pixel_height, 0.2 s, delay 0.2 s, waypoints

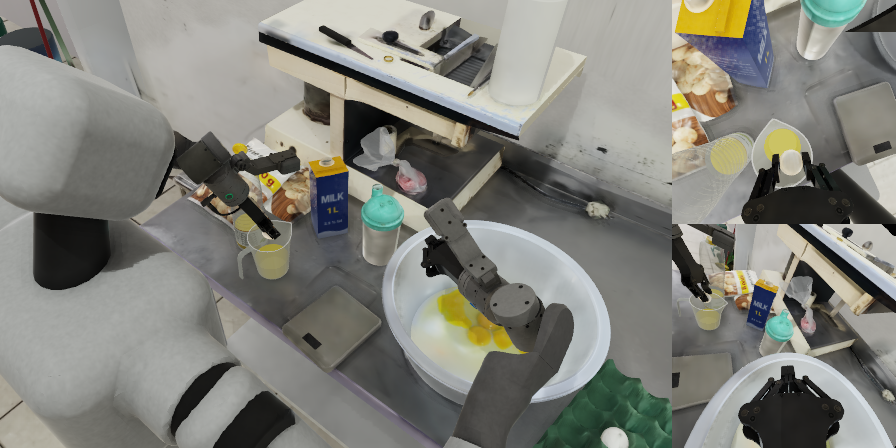R 163 662 609, -30 37 88, 82 -38 44, 0. L -137 791 765, 36 91 22, 52 0 -85, 31. Camera 932, 0 71 70, 100 0 0

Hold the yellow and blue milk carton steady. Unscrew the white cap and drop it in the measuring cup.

R436243273499502502500 L270228140501499500469
